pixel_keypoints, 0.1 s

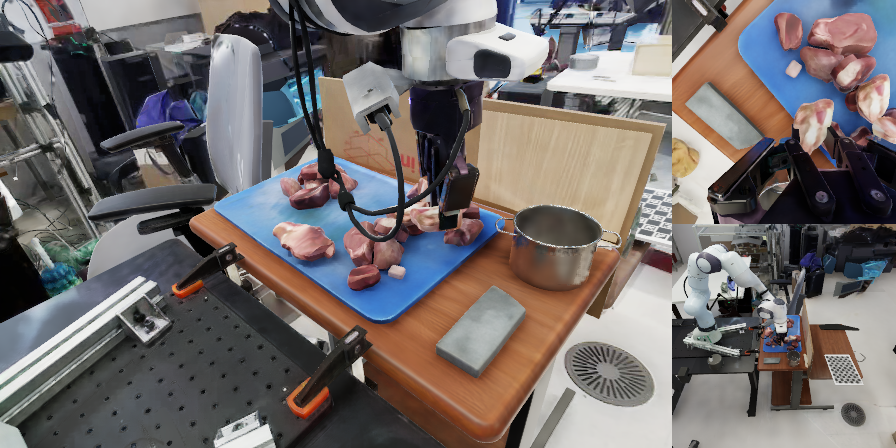R 133 -14 496, 12 82 55, -8 -55 83, 31. Camera 358, -11 -84 -54

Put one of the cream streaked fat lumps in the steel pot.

R643306479640461504630451452
